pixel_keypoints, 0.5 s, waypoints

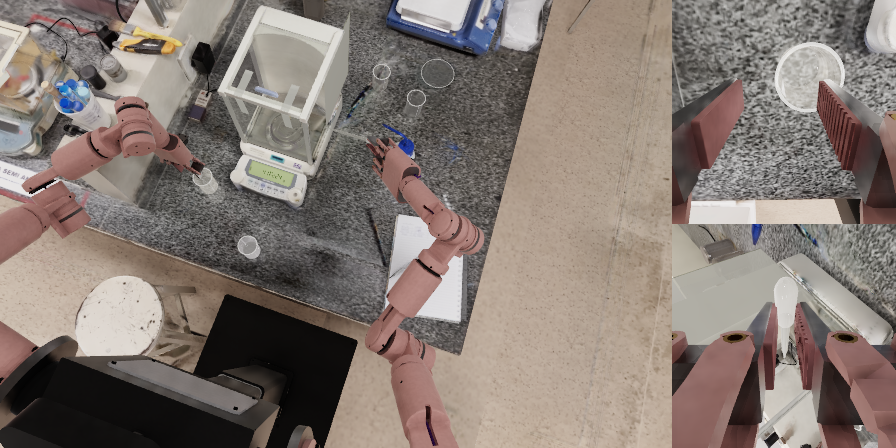R 86 -187 1058, -32 -57 75, -10 81 57, 11. L -385 -140 1193, 4 26 97, 94 31 -12, 47. Camera 1220, 0 -27 -96

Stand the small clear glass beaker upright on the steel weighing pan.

R556419503535376506534388500 L334390436363423444345415442
